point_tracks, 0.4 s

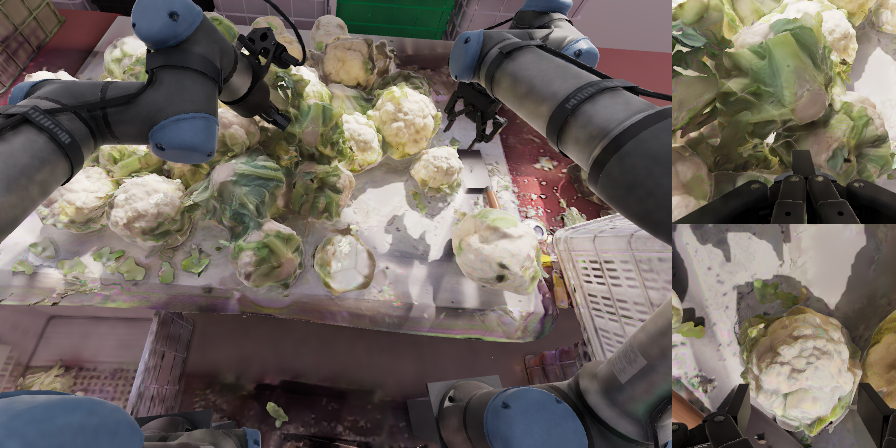R 313 -218 801, -22 57 79, -65 -69 32, 72. L -114 -209 657, 29 10 95, 75 60 -29, 0. Camera 760, 4 -49 -87
0: (486.4, 96.9, 0.706)
1: (472.7, 149.9, 0.786)
2: (444.7, 128.2, 0.816)
10: (250.4, 96.6, 0.543)
11: (285.1, 126.9, 0.654)
12: (278.4, 122.1, 0.660)

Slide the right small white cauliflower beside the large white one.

0: (497.8, 83.2, 0.749)
1: (485.2, 135.4, 0.825)
2: (456.7, 116.9, 0.855)
